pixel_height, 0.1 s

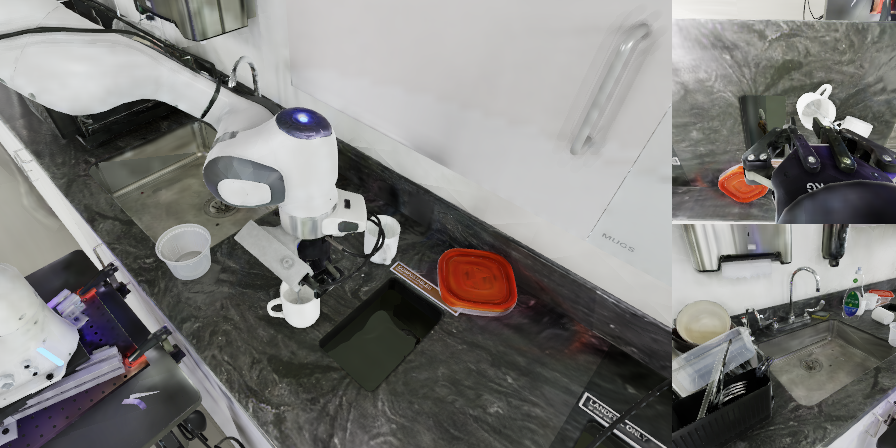R -40 636 473, 0 100 0, -71 0 70, 32. Camera 924, 1 71 70, 100 -1 0

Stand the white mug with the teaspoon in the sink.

R311288276500500500501
